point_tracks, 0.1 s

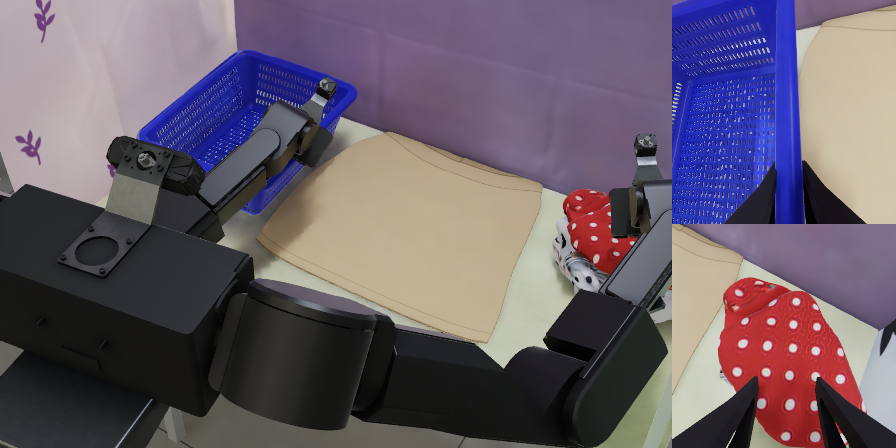R 441 -8 1300, 13 12 98, 99 -4 -13, 45. L -51 -134 1526, 13 11 99, 84 52 -17, 17. Base. Camera 1027, 0 -75 -66
0: (655.0, 207.3, 1.182)
1: (613.9, 219.6, 1.304)
2: (659.5, 218.0, 1.296)
10: (293.8, 131.8, 1.407)
11: (315.1, 151.8, 1.523)
12: (297.2, 141.0, 1.529)
base: (0.000, 0.000, 0.000)

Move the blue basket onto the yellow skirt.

0: (655.1, 207.4, 1.182)
1: (613.4, 219.6, 1.304)
2: (660.0, 218.0, 1.296)
10: (310.1, 135.8, 1.399)
11: (325.6, 152.8, 1.516)
12: (315.8, 147.1, 1.519)
